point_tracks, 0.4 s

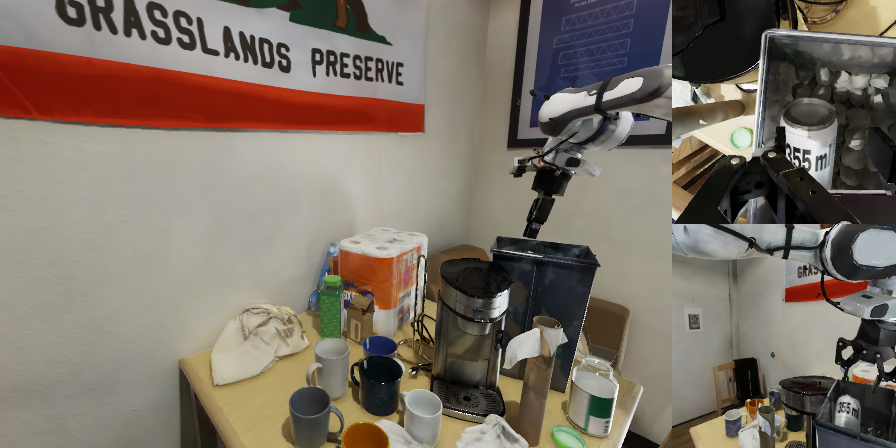R 494 29 830, -30 95 11, 39 1 92, 59. Camera 600, 0 -98 -22
0: (547.4, 190.4, 0.816)
1: (532.2, 235.8, 0.794)
2: (527.4, 235.3, 0.866)

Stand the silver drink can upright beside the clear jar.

0: (546.4, 190.1, 0.819)
1: (531.4, 235.4, 0.796)
2: (526.7, 234.9, 0.869)
